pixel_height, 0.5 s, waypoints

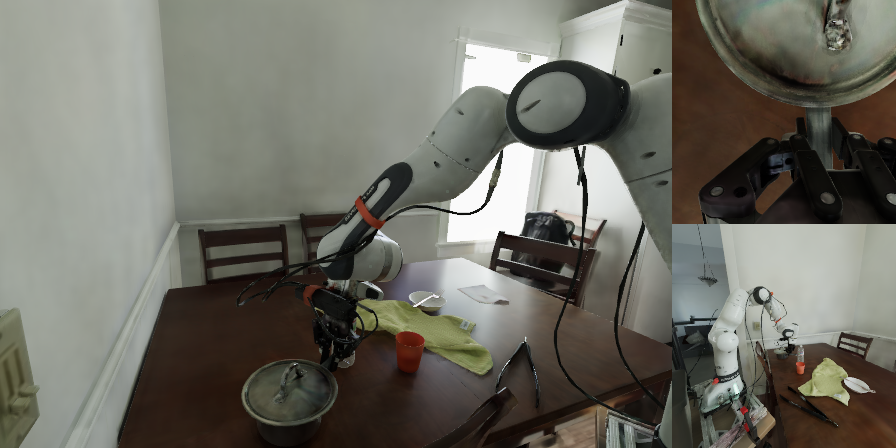R -3 476 680, -17 97 -19, -75 -1 66, 23. Camera 556, 1 21 98, 100 -3 0

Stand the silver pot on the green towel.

R334366081486513515477
